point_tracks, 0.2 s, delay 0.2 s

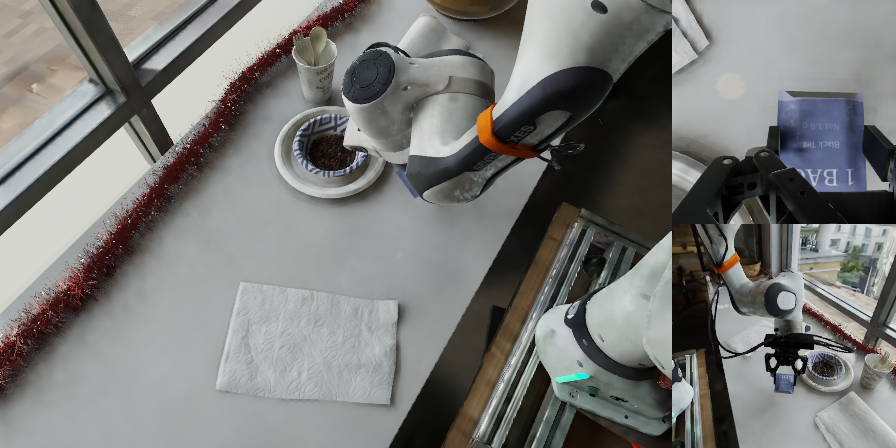R 165 -92 824, 37 23 90, 46 79 -39, 63. Camera 750, -1 -45 -89
0: (410.9, 149.4, 0.716)
1: (413.5, 157.4, 0.840)
2: (438.0, 191.2, 0.808)

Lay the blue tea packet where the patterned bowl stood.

0: (379.7, 179.5, 0.693)
1: (389.3, 183.1, 0.817)
2: (412.7, 218.8, 0.783)
